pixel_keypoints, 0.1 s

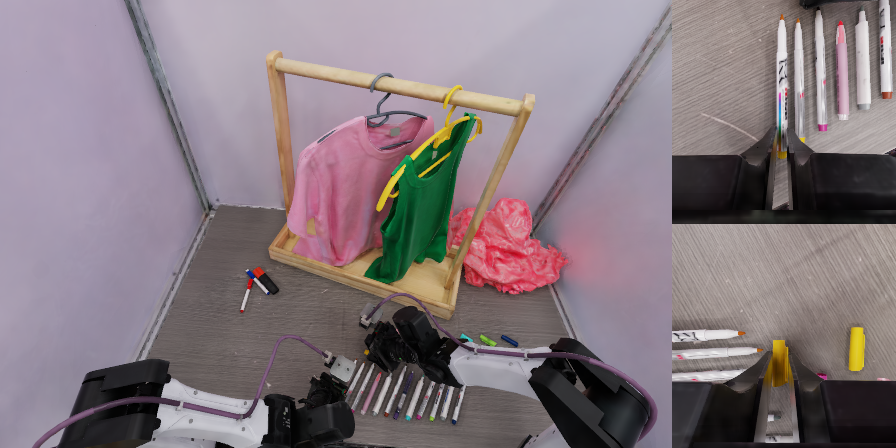R 89 325 844, -65 17 74, 55 -58 60, 13. L -4 400 765, 40 -4 92, 86 36 -36, 9. Camera 864, 1 -69 -73

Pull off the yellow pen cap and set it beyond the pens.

R572699515533689525537681514 L474809509501765512493758507
